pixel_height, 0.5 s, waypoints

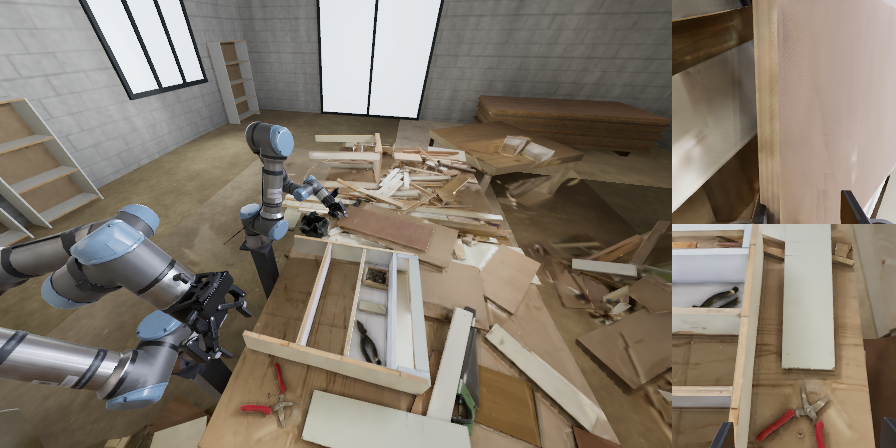R -211 515 232, 47 88 -8, -18 1 -98, 87. L 46 873 1107, 68 59 -43, 50 -81 -31, 47. Camera 929, 0 64 77, 100 0 0

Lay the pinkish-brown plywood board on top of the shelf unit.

R241335415500500500501 L346216074497501494499
